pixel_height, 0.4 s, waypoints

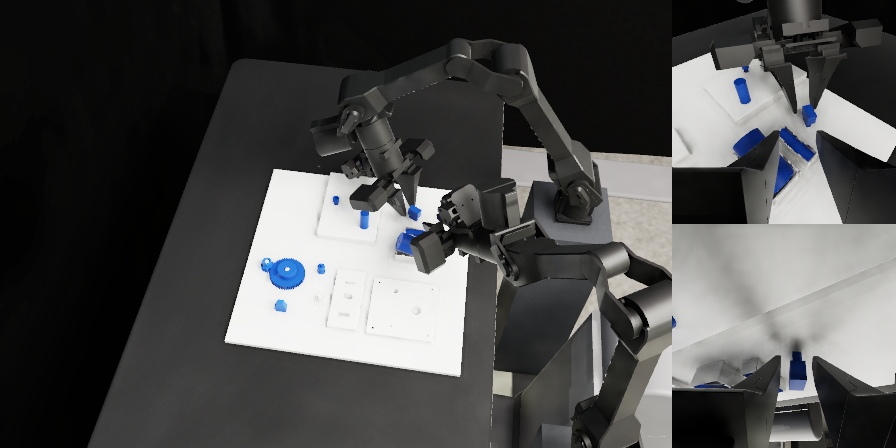R 131 1066 881, 39 87 -30, 62 0 79, 24. L 170 1010 798, -50 52 69, 81 1 59, 27. Camera 1096, 0 79 62, 100 0 0

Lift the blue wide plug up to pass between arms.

R408206029500500499494 L435223085500500500501
